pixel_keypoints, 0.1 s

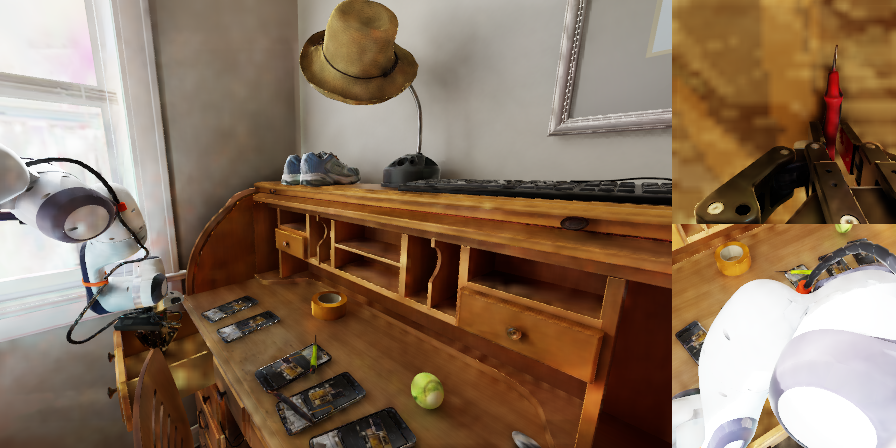R -609 444 946, 0 98 20, -100 1 -3, 14. Camera 638, 0 -98 -19

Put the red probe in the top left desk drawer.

R320644500328691499322692500
